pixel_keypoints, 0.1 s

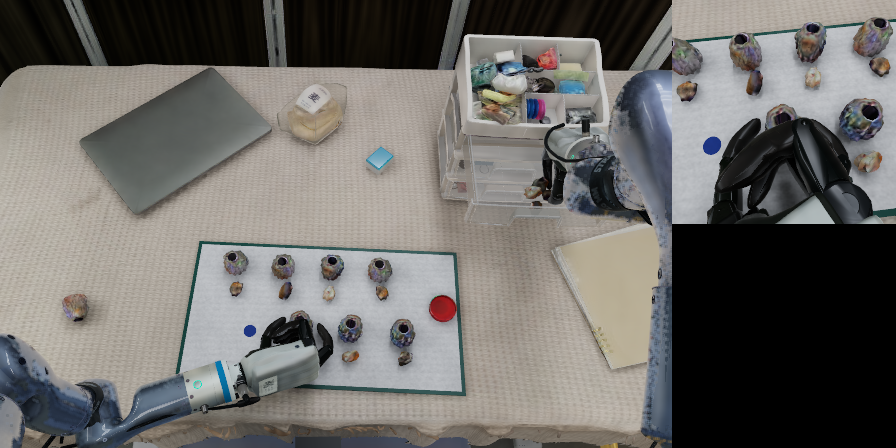R 329 -48 867, -21 66 72, 10 -72 68, 24, tips -16 97 112, -31 122 134, -30 80 81, -46 82 72, -61 84 62. L -55 157 884, 9 -26 96, 99 15 -5, 49, tips 24 93 118, 42 136 132, 35 83 75, 52 79 71, 66 78 58. Camera 871, 1 -49 -87

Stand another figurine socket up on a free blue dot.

R755366504715467508712445499t501502497i500497499r500500500 L452706498490655498440643498m500500500
